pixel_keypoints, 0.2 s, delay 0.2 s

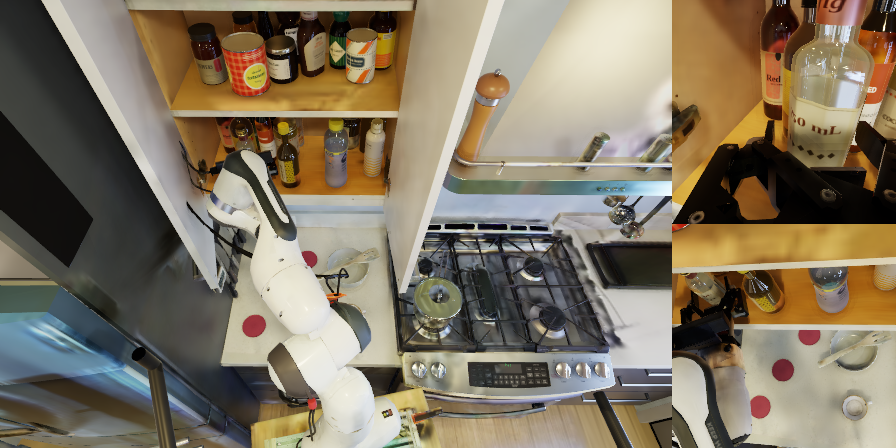R -264 -195 1108, -32 -61 72, 94 -26 20, 78. Camera 1407, 0 -60 -80

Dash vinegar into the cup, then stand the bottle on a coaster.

R420435500399409501428399500
